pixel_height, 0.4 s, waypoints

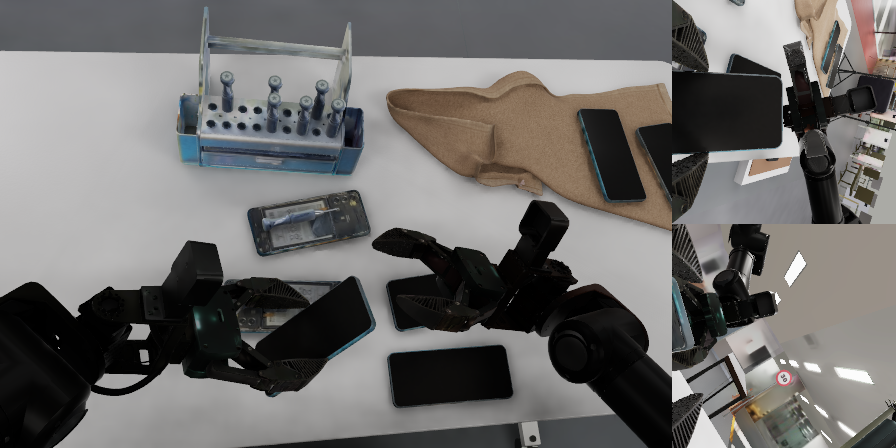R 150 708 254, -95 -30 -1, -17 51 85, 94. L 99 767 192, 91 39 13, 25 -27 -93, 74. Camera 889, 14 91 39, 99 -15 0

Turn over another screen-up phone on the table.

R371267187495501508499 L329276187496480453482
